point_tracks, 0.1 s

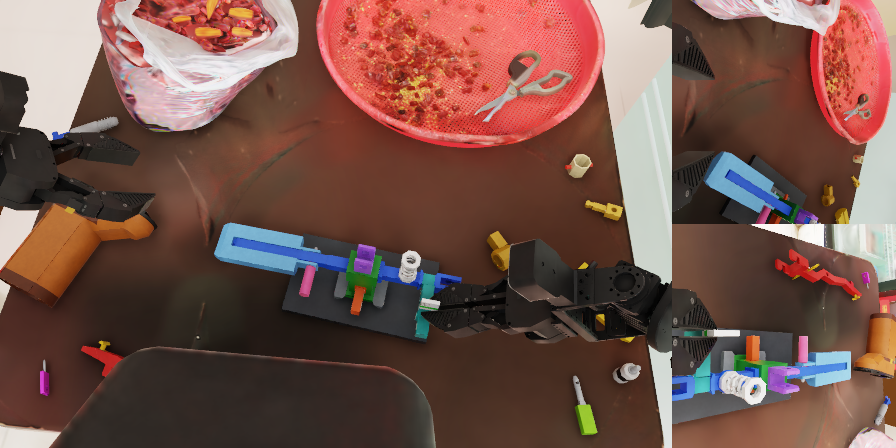R 130 116 735, -69 20 70, 19 -88 44, 5. L -262 -60 748, 67 2 74, 42 81 -41, 68. Camera 819, 0 -45 -89
0: (519.0, 303.6, 0.651)
1: (434.3, 321.8, 0.730)
2: (436.5, 303.8, 0.741)
10: (45.3, 170.6, 0.660)
11: (149.6, 205.2, 0.730)
12: (131.1, 153.7, 0.766)

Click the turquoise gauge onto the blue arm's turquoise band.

0: (518.2, 302.2, 0.653)
1: (433.9, 318.6, 0.733)
2: (435.6, 304.2, 0.741)
10: (45.3, 170.6, 0.659)
11: (149.7, 205.3, 0.730)
12: (131.1, 153.6, 0.766)
